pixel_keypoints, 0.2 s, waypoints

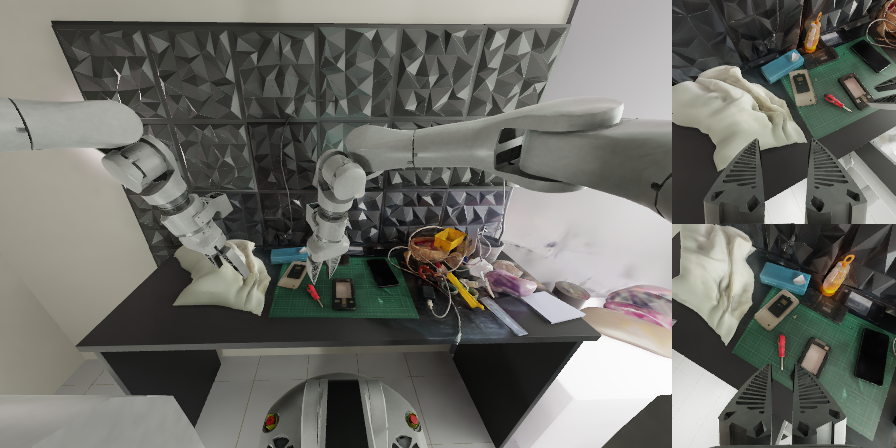R -43 149 664, -15 74 66, 86 -23 45, 40. L -291 124 643, 14 69 71, 91 19 -37, 89. Base. Camera 553, 0 -89 -46

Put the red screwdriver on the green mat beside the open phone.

R492535485477582485498570491 L374525500412575497381559502 B499499500
